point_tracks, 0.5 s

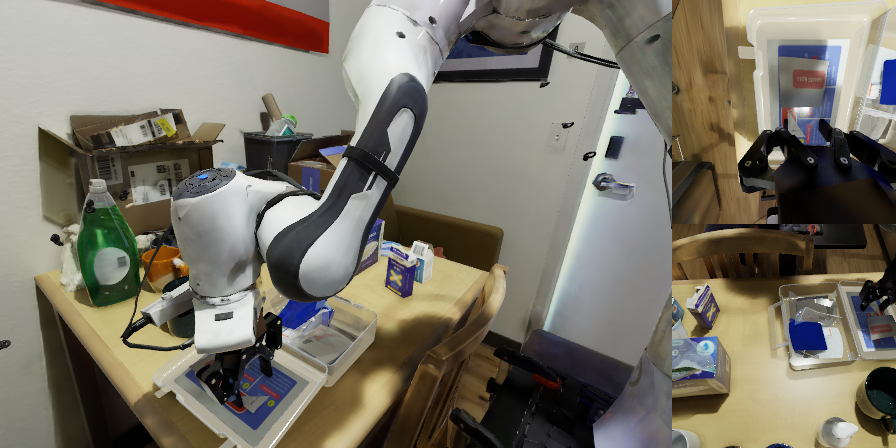R -132 255 529, 4 88 48, 57 -41 71, 60. Camera 451, 5 -94 -32
0: (239.3, 330.3, 0.471)
1: (232.5, 405.6, 0.501)
2: (270.4, 367.3, 0.557)

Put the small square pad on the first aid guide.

0: (239.5, 264.9, 0.424)
1: (232.1, 352.1, 0.454)
2: (273.4, 316.3, 0.511)
